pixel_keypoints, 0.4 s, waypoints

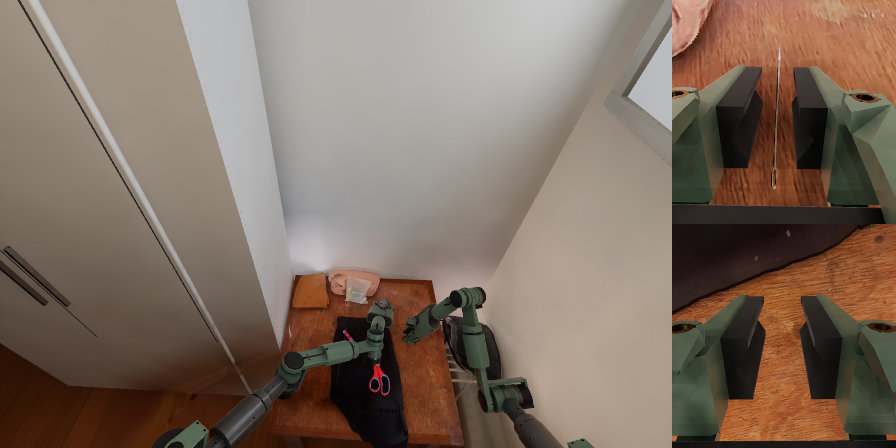R 272 430 1286, -33 59 74, 27 -69 67, 18. L 209 349 1454, 23 -8 97, 96 20 -21, 15. Camera 1299, -1 -70 -71

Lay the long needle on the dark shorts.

R586649500570675497571657503 L545633500551620501546619499
